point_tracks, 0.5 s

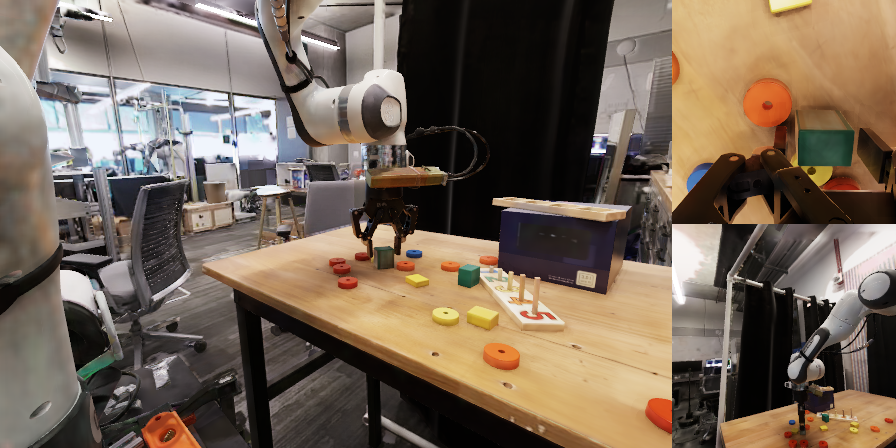R 99 58 687, 3 98 19, -98 7 -18, 52. Camera 231, -3 -98 -20
0: (383.6, 194.3, 0.664)
1: (400.2, 250.7, 0.694)
2: (367.1, 253.5, 0.681)

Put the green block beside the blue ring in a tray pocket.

0: (383.7, 194.3, 0.665)
1: (388.5, 251.7, 0.689)
2: (379.0, 252.5, 0.686)
